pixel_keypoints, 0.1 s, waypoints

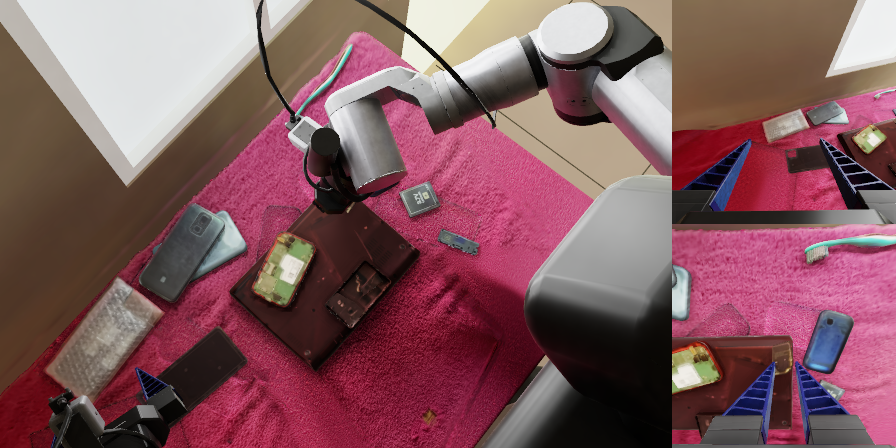R 16 -49 1207, -12 17 98, 66 -72 21, 31. L -284 211 937, -46 -48 75, 83 -54 16, 103. Camera 1183, -1 -30 -95

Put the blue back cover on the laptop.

R521424492499467493519435492
